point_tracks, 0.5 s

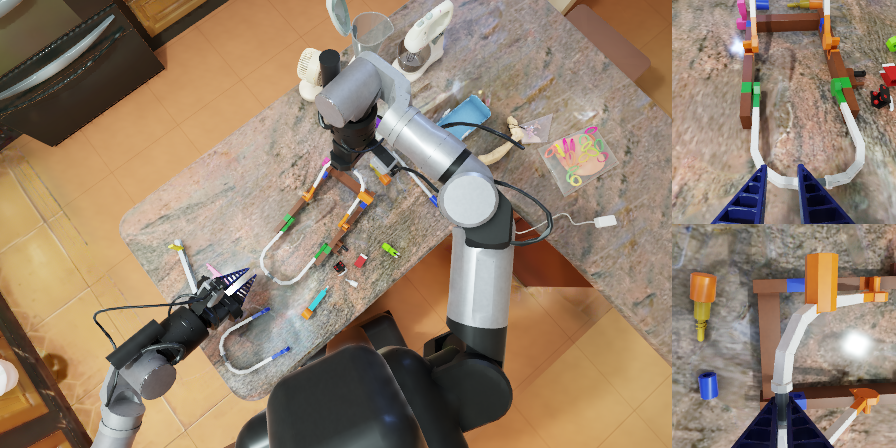R 37 -139 841, 9 34 94, -63 75 -21, 8. L -206 119 824, 60 -57 57, 74 66 -12, 22. Camera 960, 0 -17 -99
0: (348.5, 139.3, 0.729)
1: (354.7, 163.2, 0.844)
2: (347.7, 171.3, 0.839)
10: (209.6, 309.3, 0.756)
11: (256.1, 279.7, 0.821)
12: (243.7, 267.8, 0.826)

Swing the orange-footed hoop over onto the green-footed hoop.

0: (348.2, 142.1, 0.744)
1: (353.5, 166.4, 0.858)
2: (348.6, 172.2, 0.854)
10: (209.6, 309.2, 0.756)
11: (256.2, 279.7, 0.822)
12: (243.6, 267.7, 0.827)
